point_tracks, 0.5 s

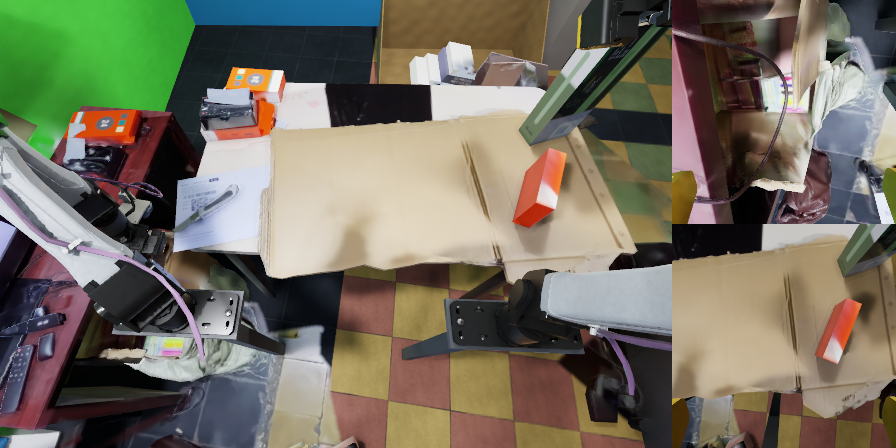R 340 -211 360, 4 -7 100, 100 2 -4, 93. L -502 52 792, -23 38 90, 97 16 18, 93. Camera 744, -2 -42 -91
0: (779.0, -43.9, 0.241)
1: (584.9, 38.0, 0.362)
2: (688.3, 37.7, 0.358)
10: (115.7, 227.2, 0.684)
11: (159.0, 248.4, 0.802)
12: (109.9, 241.4, 0.782)

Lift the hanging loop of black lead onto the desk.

10: (117.8, 230.6, 0.686)
11: (161.1, 252.6, 0.802)
12: (112.8, 245.3, 0.785)
